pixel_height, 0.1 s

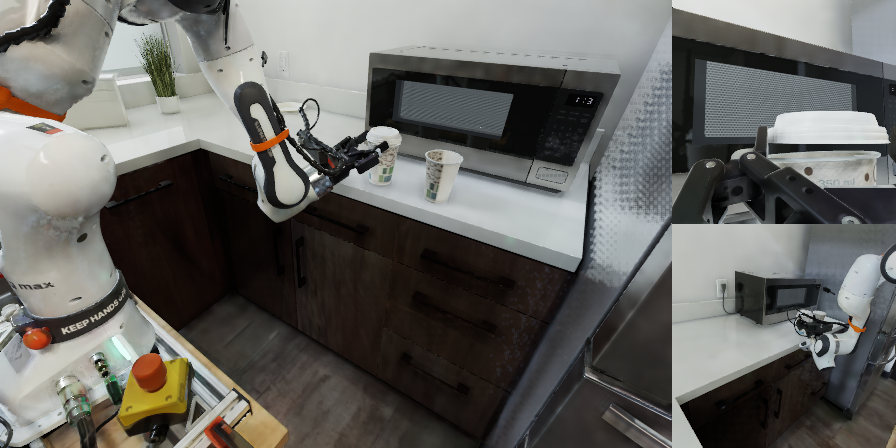R 114 279 836, 81 -44 39, 43 0 -90, 85. Camera 405, 1 55 84, 100 -2 0

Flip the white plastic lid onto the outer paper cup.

R374137133498500501486
